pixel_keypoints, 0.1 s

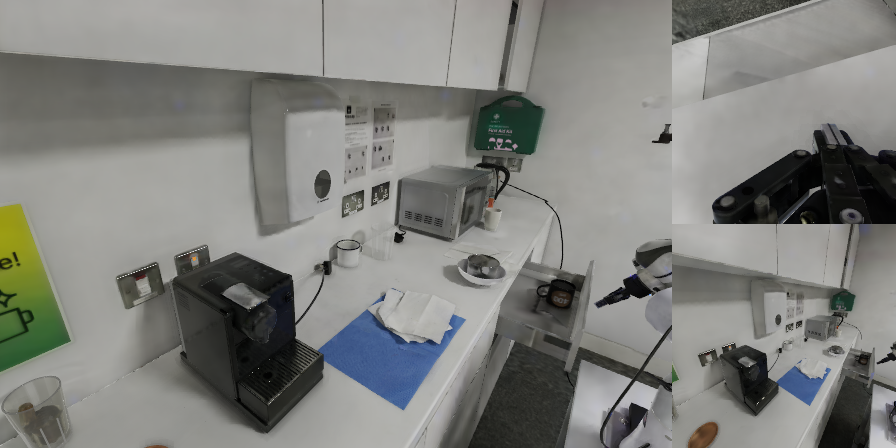R 978 299 1207, -45 61 65, -79 7 -61, 1. Camera 600, 0 -93 -36

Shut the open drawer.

R796594501761616498760617503
